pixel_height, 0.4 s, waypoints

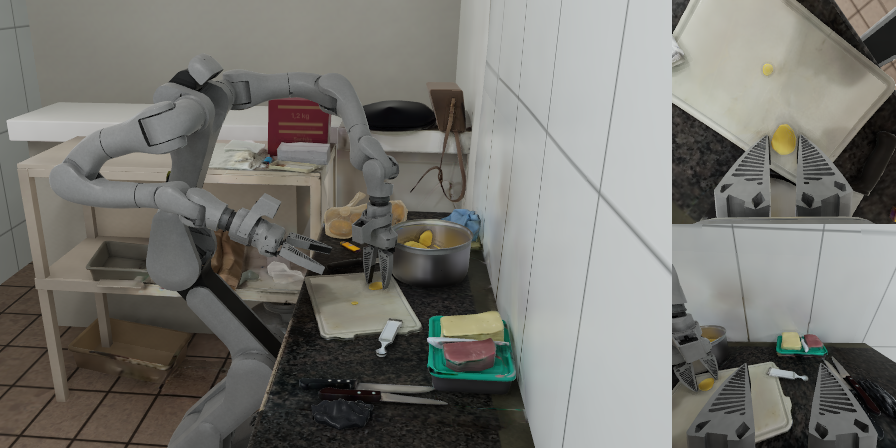R -30 641 1504, 92 36 -13, -13 -3 -99, 119. L 120 822 1764, 0 100 0, -72 0 69, 51. Camera 847, 0 34 94, 100 0 0

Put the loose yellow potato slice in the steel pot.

L378282023500500500496
